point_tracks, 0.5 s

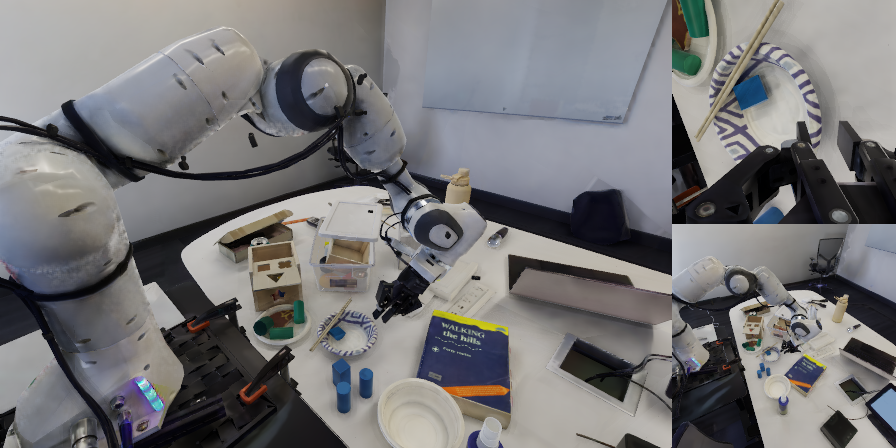R 116 235 835, -58 75 31, 79 44 42, 28. Camera 647, -2 -89 -45
0: (412.0, 283.0, 0.797)
1: (374.2, 312.4, 0.824)
2: (388.1, 318.5, 0.845)

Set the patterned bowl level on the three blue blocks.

0: (412.9, 283.3, 0.795)
1: (374.9, 313.8, 0.816)
2: (388.9, 320.8, 0.835)
